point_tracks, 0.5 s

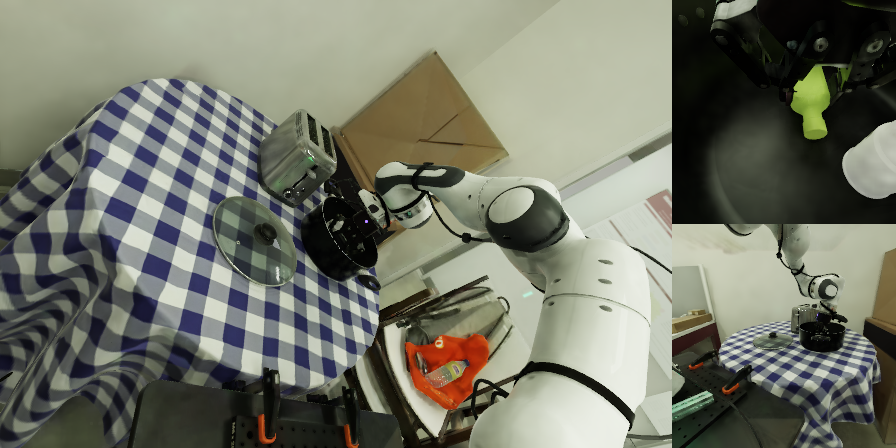R -26 72 1059, -81 55 18, -55 -83 5, 41. Camera 553, 73 -52 -45
0: (360.7, 226.0, 1.037)
1: (332.9, 257.1, 1.058)
2: (321.4, 239.8, 1.061)

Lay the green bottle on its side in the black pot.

0: (361.0, 225.6, 1.035)
1: (334.8, 259.1, 1.056)
2: (320.1, 237.1, 1.059)
